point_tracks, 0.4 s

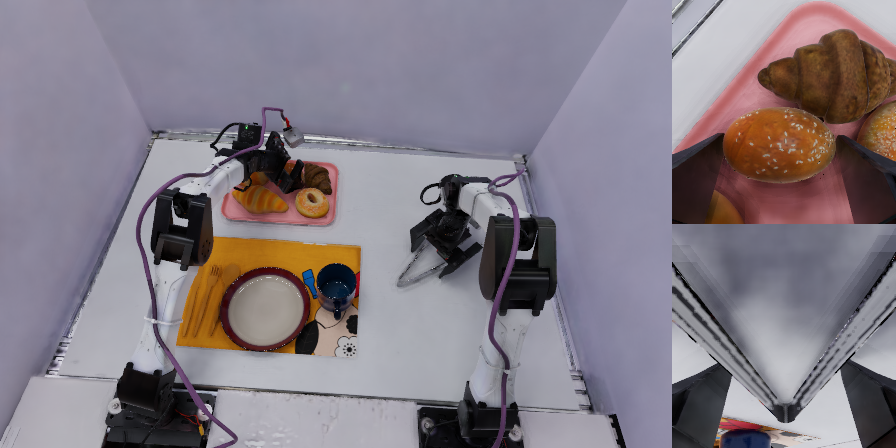R 235 90 989, -3 57 82, 63 65 -43, 88. L -123 -143 1117, 67 -7 74, 57 69 -45, 88. Camera 879, 3 -56 -83
0: (442.0, 233.2, 0.891)
1: (414.6, 245.4, 1.012)
2: (445.9, 275.0, 0.966)
10: (257.9, 172.0, 1.028)
11: (302.6, 185.5, 1.093)
12: (282.9, 161.5, 1.141)

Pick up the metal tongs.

0: (442.0, 233.2, 0.891)
1: (420.3, 250.8, 1.003)
2: (439.8, 269.1, 0.975)
10: (257.9, 172.1, 1.028)
11: (301.3, 184.0, 1.096)
12: (284.1, 163.1, 1.138)
